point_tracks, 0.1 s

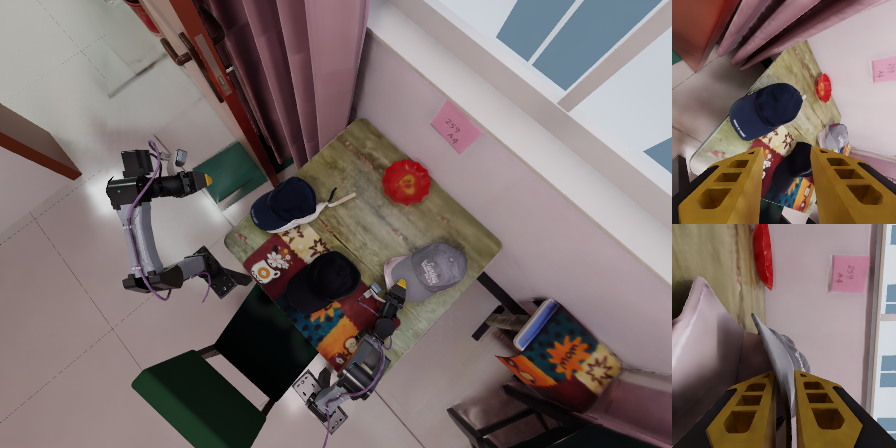R 233 209 1150, 45 -86 22, 0 -25 -97, 10. L -399 -128 981, 67 -20 72, 71 -11 -69, 36. Camera 1256, -1 -24 -97
0: (387.2, 313.7, 1.123)
1: (400.3, 282.9, 1.165)
2: (402.0, 282.3, 1.135)
10: (163.5, 186.8, 0.894)
11: (208.9, 180.1, 0.961)
12: (201.0, 183.8, 1.000)

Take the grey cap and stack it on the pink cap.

0: (387.1, 313.9, 1.126)
1: (400.1, 283.2, 1.169)
2: (401.7, 282.5, 1.142)
10: (163.5, 186.8, 0.894)
11: (208.8, 180.1, 0.962)
12: (201.1, 183.8, 1.000)
